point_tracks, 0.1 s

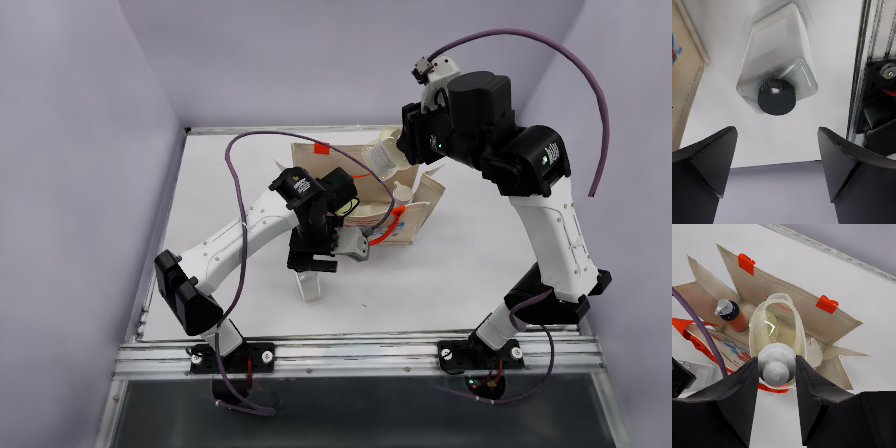R 132 -156 671, -43 -44 79, 87 -43 24, 30. L -69 67 815, 10 51 85, -12 86 -50, 68. Camera 963, 0 -50 -87
0: (453.0, 158.3, 0.576)
1: (396.7, 144.1, 0.665)
2: (419.4, 133.7, 0.677)
10: (294.7, 226.8, 0.713)
11: (301.7, 272.2, 0.794)
12: (308.3, 236.7, 0.837)

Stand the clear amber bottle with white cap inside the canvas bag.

0: (434.3, 160.2, 0.607)
1: (393.3, 148.4, 0.708)
2: (402.2, 145.0, 0.712)
10: (299.1, 231.0, 0.730)
11: (299.8, 274.4, 0.812)
12: (307.2, 239.6, 0.855)
